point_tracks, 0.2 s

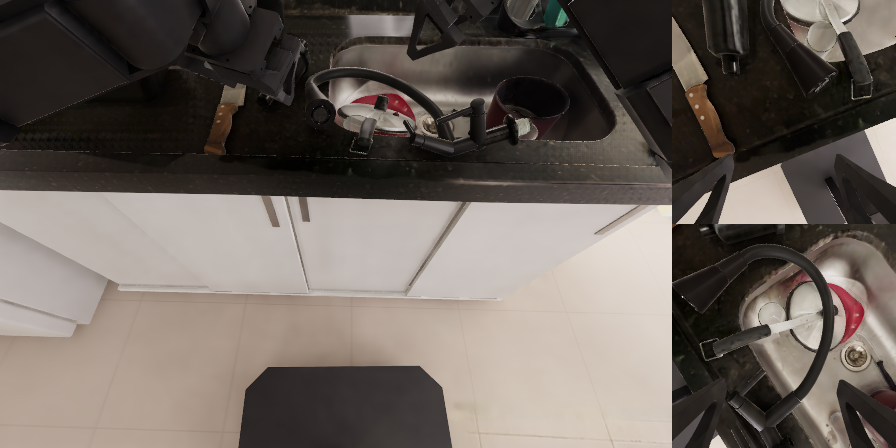R 132 -263 418, -38 19 91, 60 -70 40, 84. L -98 -175 380, 15 17 97, 91 36 -20, 81. Base. Camera 546, 0 -50 -86
0: (507.9, -52.2, 0.309)
1: (412.2, 53.5, 0.397)
2: (447.5, 20.2, 0.438)
10: (204.4, 2.4, 0.263)
11: (294.2, 97.2, 0.370)
12: (226.1, 76.5, 0.390)
base: (0.000, 0.000, 0.000)

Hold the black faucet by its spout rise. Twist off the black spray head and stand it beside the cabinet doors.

0: (507.9, -52.1, 0.309)
1: (412.3, 53.5, 0.397)
2: (447.4, 20.4, 0.438)
10: (204.4, 2.1, 0.263)
11: (294.0, 97.0, 0.370)
12: (226.2, 76.4, 0.390)
base: (0.009, -0.003, 0.000)
